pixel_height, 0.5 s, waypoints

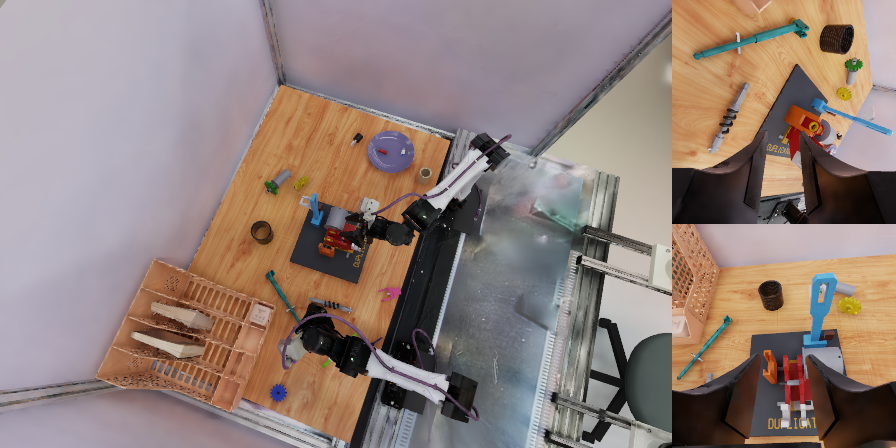R 30 1108 342, -93 22 29, 32 9 94, 49. L -68 1168 102, -56 69 46, -29 -68 67, 29. Camera 1349, 0 95 30, 100 0 0

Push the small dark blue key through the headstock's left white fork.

R336207303504487491499 L316332144476495470499
